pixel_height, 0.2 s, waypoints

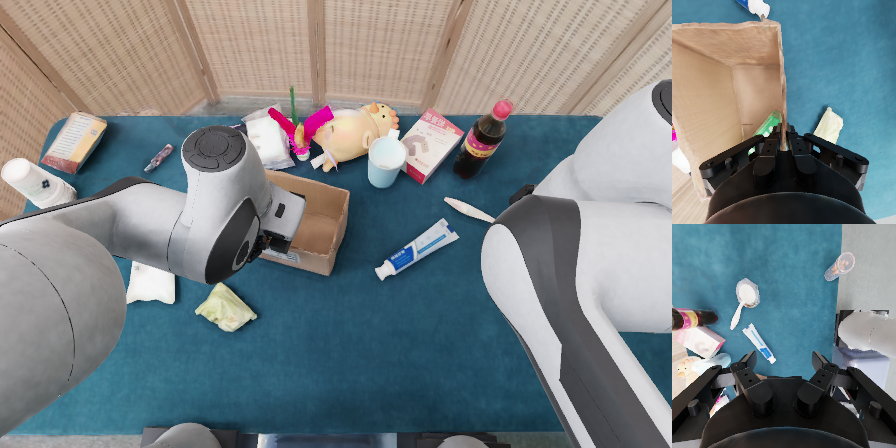R 252 552 158, 1 100 -3, -5 -3 -100, 85. L -129 720 242, 1 100 1, -30 1 -95, 6. Camera 858, 1 93 36, 100 -1 0

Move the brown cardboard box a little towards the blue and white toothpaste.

L267240154499501501494
